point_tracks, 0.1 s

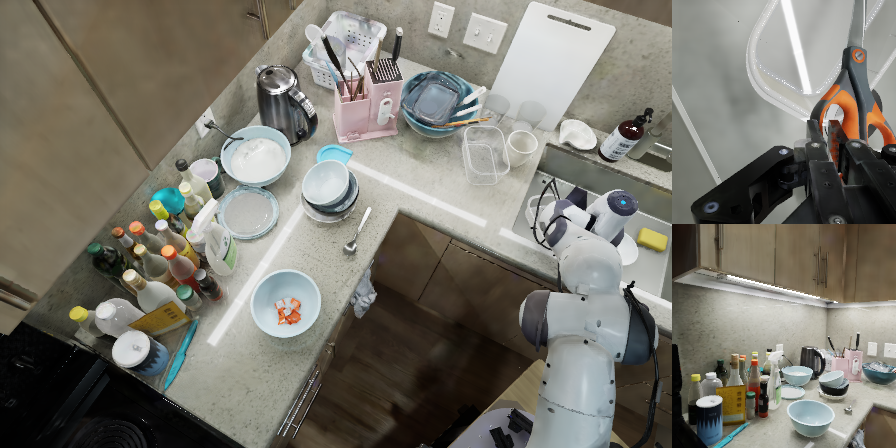R 757 39 1357, 19 26 95, 66 -75 7, 11. Camera 1331, 0 -46 -89
0: (590.0, 226.8, 1.244)
1: (572.9, 240.2, 1.356)
2: (579.0, 232.9, 1.358)

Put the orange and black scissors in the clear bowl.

0: (587.3, 226.0, 1.261)
1: (572.2, 237.8, 1.373)
2: (576.3, 233.2, 1.375)
